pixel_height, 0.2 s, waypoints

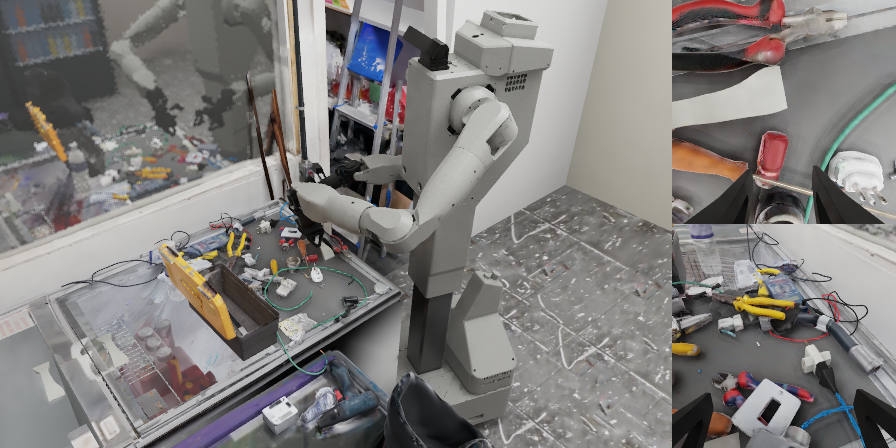R -118 1159 1869, -88 34 -33, -35 0 94, 89. L -73 1226 1680, 24 97 8, 44 -4 -90, 38. Camera 1307, 0 56 83, 100 0 0

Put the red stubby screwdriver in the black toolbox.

R304198146500500500499 L315242080503520500503
